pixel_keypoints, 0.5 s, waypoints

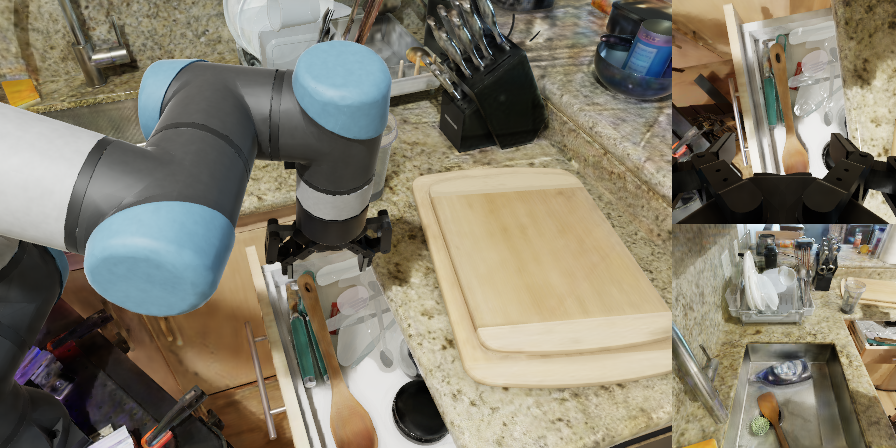R -13 54 598, -7 57 82, 99 -8 14, 85. Camera 782, 0 -70 -72

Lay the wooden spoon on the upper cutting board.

R510533498462621494539589509
